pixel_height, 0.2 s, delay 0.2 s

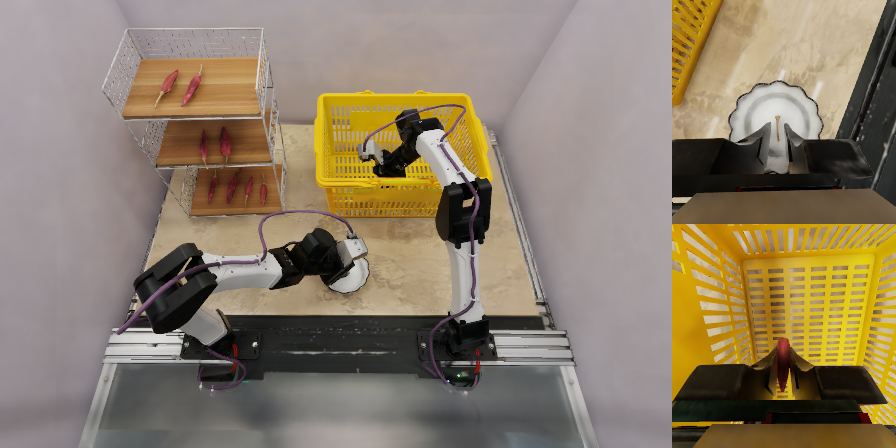R 150 870 622, -56 83 0, 1 0 100, 18. L 32 909 357, 71 64 29, 38 -1 -92, 21. Camera 957, 1 88 48, 100 -1 0

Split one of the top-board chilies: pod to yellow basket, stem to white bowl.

R387192038498494487498 L338256122503491496512
